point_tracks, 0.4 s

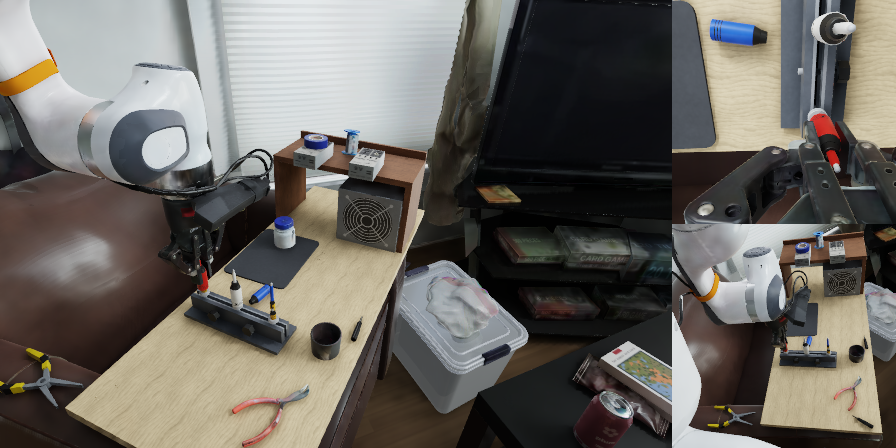R -239 89 673, -4 85 52, -41 46 -79, 20. Camera 744, 4 -85 -52
0: (190.3, 215.6, 0.610)
1: (208.8, 267.9, 0.688)
2: (193.2, 280.6, 0.657)

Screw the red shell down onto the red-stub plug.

0: (191.2, 218.8, 0.612)
1: (207.4, 274.7, 0.680)
2: (196.6, 279.2, 0.669)
